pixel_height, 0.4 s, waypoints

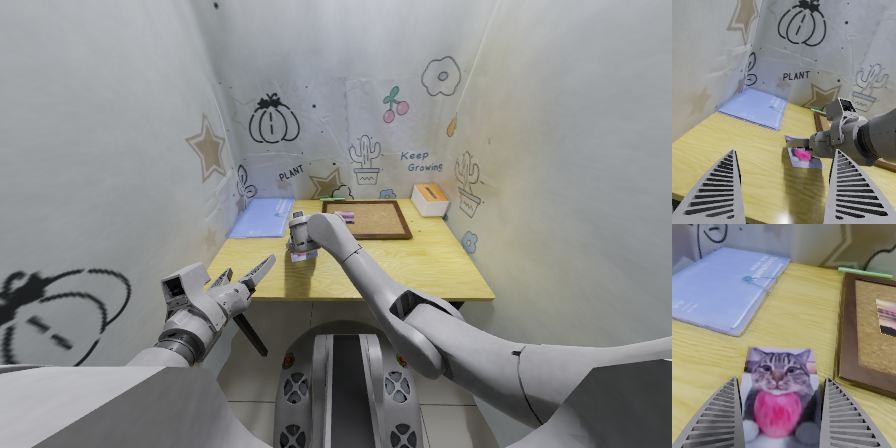R -151 553 559, -21 74 64, 95 0 31, 105. L -237 400 326, 0 37 93, 95 -29 11, 119. Camera 572, -1 63 78, 100 2 0

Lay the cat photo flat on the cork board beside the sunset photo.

R302245014500500500501 L251265173500500500501
